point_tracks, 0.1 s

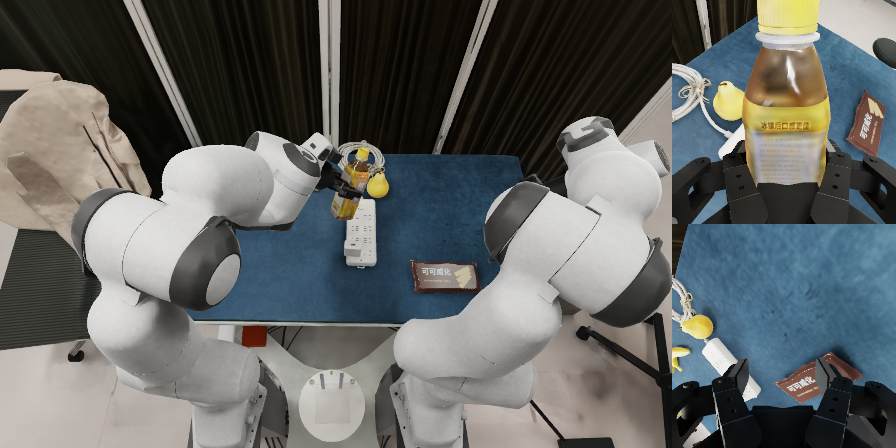R 476 -41 1068, -50 28 82, 58 81 8, 60. L 42 -99 1098, 68 20 70, 49 60 -64, 53. Camera 1118, 1 -50 -87
0: (561.4, 192.7, 0.970)
1: (509.3, 196.1, 1.065)
2: (526.0, 220.7, 1.071)
10: (319.8, 174.5, 1.013)
11: (358.5, 194.6, 1.074)
12: (344.7, 180.1, 1.121)

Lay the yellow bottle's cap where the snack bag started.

0: (558.6, 188.5, 0.954)
1: (508.6, 194.0, 1.057)
2: (526.8, 218.7, 1.056)
10: (340.0, 174.0, 1.029)
11: (376.2, 187.5, 1.095)
12: (370.7, 180.2, 1.115)
